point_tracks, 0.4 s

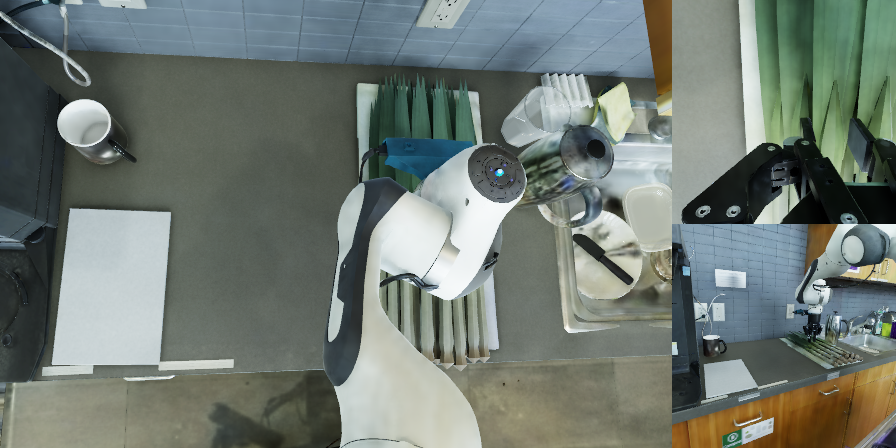R 125 2 833, -14 17 97, 99 2 14, 32. Camera 998, 14 -18 -97
0: (428.9, 211.4, 0.716)
1: (392.1, 224.5, 0.829)
2: (420.1, 225.2, 0.836)

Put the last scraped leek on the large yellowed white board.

0: (422.6, 207.3, 0.659)
1: (382.1, 223.3, 0.772)
2: (416.3, 221.6, 0.781)
